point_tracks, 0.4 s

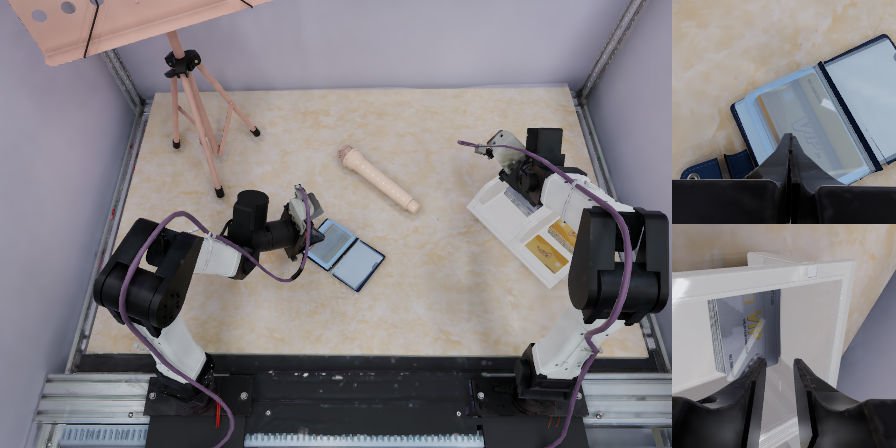R 434 -79 1047, 22 -14 97, 66 -71 -25, 23. L -36 25 1045, 83 -16 54, 44 77 -46, 0. Camera 962, -3 -48 -87
0: (547.7, 191.7, 0.931)
1: (529.0, 194.5, 1.052)
2: (544.1, 180.1, 1.041)
10: (269.2, 245.7, 0.981)
11: (321.4, 239.4, 1.040)
12: (317.4, 232.1, 1.050)

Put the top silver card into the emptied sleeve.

0: (547.6, 193.2, 0.944)
1: (530.2, 194.6, 1.064)
2: (542.1, 183.3, 1.056)
10: (269.2, 246.0, 0.982)
11: (320.7, 239.1, 1.044)
12: (316.7, 231.9, 1.052)
